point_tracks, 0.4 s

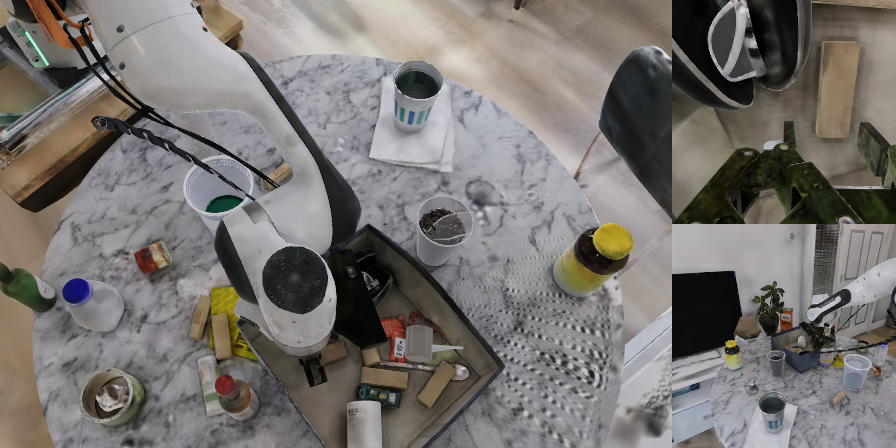R -48 206 854, -2 44 90, 32 86 -41, 51. Camera 897, 0 -45 -89
0: (303.8, 332.5, 0.746)
1: (300.0, 330.5, 0.868)
2: (313.0, 372.6, 0.839)

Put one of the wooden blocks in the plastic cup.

0: (307.2, 339.0, 0.760)
1: (303.5, 337.5, 0.882)
2: (316.9, 378.8, 0.852)
